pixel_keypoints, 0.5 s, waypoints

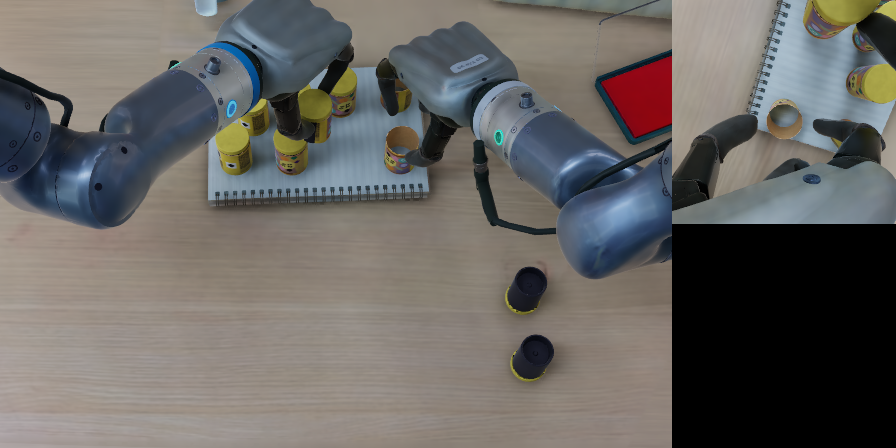R 64 -84 930, -23 47 85, -35 -86 38, 44, tips 16 49 143, 12 128 146, 1 82 87, -17 76 79, -36 79 73. L -18 -101 889, 33 52 79, 42 -83 37, 30, tips 12 54 145, 15 119 143, 21 79 98, 37 78 84, 54 84 80. Camera 879, 1 -41 -91

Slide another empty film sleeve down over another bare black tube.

R606267523580429519551335522t500501500i500499500 L428192500491301499469361501t500500500r500500500
